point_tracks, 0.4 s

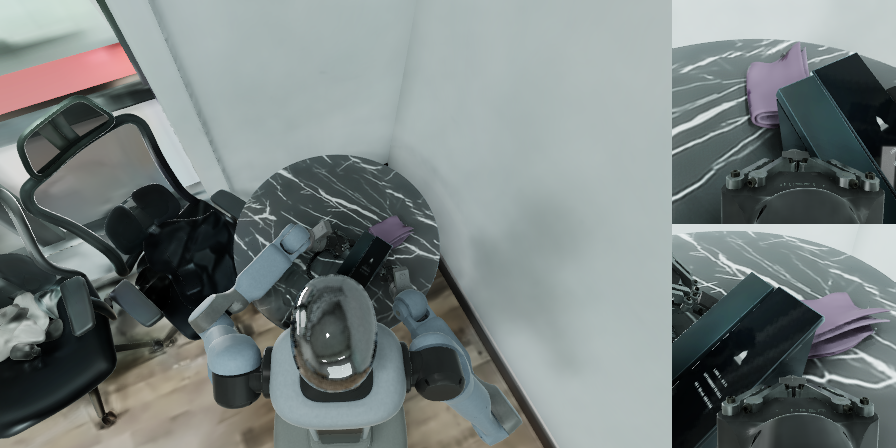R 181 143 1436, -14 -34 93, 98 -20 7, 0. L 81 75 1473, 72 9 68, 31 84 -44, 0. Camera 1377, -1 -47 -88
0: (394.1, 278.1, 1.325)
1: (382.5, 263.3, 1.435)
2: (387.7, 262.2, 1.437)
10: (334.2, 241.8, 1.391)
11: (358.2, 246.0, 1.468)
12: (356.4, 241.5, 1.477)

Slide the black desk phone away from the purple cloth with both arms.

0: (383.7, 271.8, 1.322)
1: (372.4, 257.0, 1.432)
2: (377.6, 255.9, 1.433)
10: (328.3, 238.1, 1.386)
11: (353.0, 243.1, 1.462)
12: (351.4, 238.5, 1.471)
